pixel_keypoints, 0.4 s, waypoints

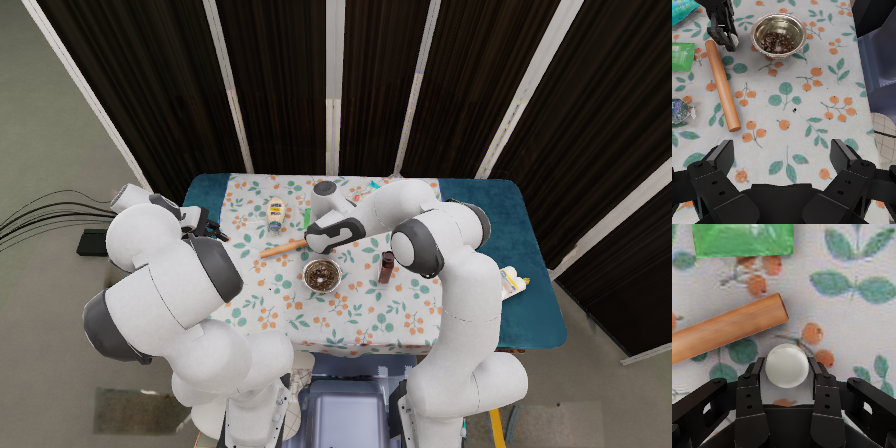R -47 85 1323, -4 58 81, 100 3 4, 36. L -342 86 1101, 55 47 69, -1 83 -56, 85. Camera 1176, 2 -56 -83

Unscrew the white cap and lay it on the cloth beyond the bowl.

R487508506485535508490535506 L335509476364562478372513484
